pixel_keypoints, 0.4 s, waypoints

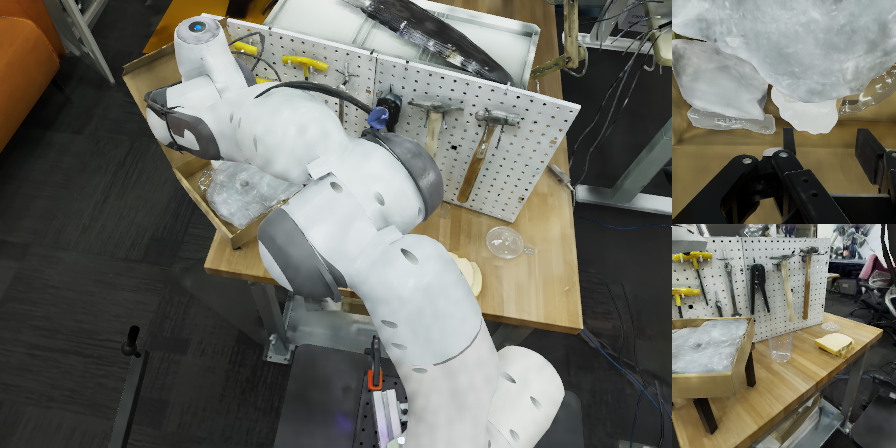R -261 -180 1090, -12 38 92, -77 55 -33, 47. Camera 1086, 0 -52 -85

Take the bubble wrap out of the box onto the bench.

R379352555398386550371409549
